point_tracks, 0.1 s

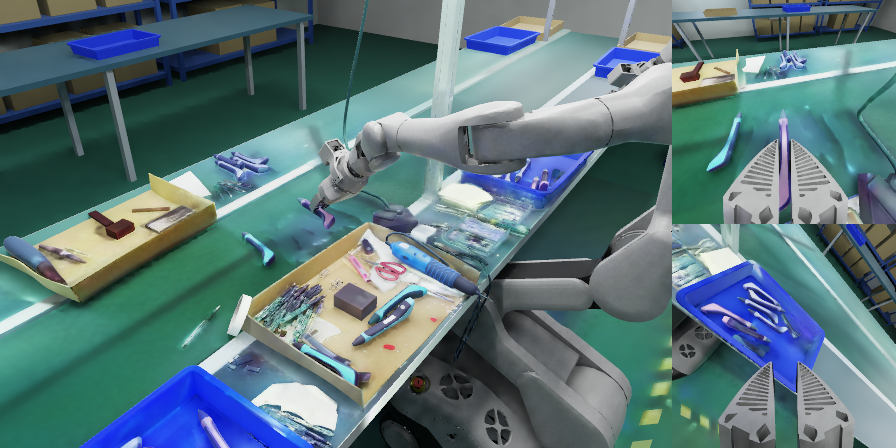R 788 -314 1626, -36 45 82, 6 -86 50, 41. L -48 -45 1389, -40 35 85, 80 -32 51, 18. Camera 792, 0 -85 -53
0: (625.4, 96.0, 1.528)
1: (595.7, 129.1, 1.611)
2: (592.1, 113.9, 1.641)
10: (336.2, 188.2, 1.287)
11: (323.7, 204.8, 1.398)
12: (311.8, 209.1, 1.379)

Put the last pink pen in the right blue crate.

0: (625.5, 96.0, 1.528)
1: (595.7, 129.2, 1.610)
2: (592.1, 113.8, 1.641)
10: (339.9, 187.9, 1.287)
11: (325.4, 204.8, 1.395)
12: (319.0, 207.0, 1.385)
